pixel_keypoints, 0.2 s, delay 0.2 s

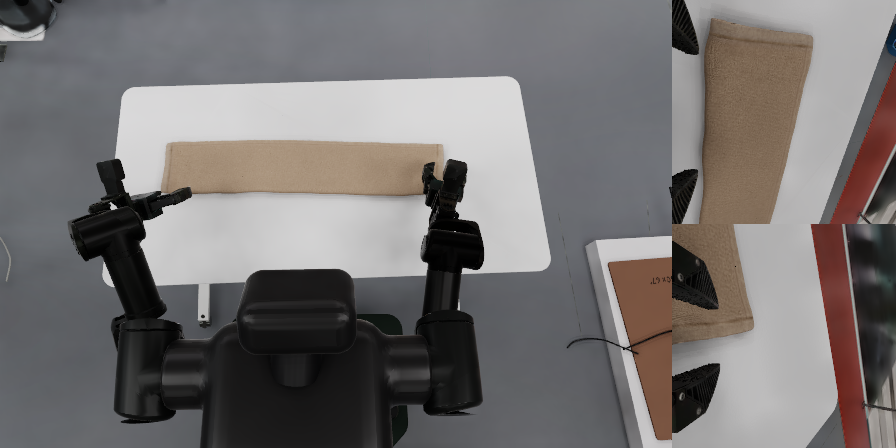R 296 -156 1350, 19 -61 77, 97 24 -6, 52. L -404 -90 1276, 36 -36 86, 90 -9 -42, 94. Camera 1281, 1 -31 -95

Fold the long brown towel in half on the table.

R605451512595412512618419512
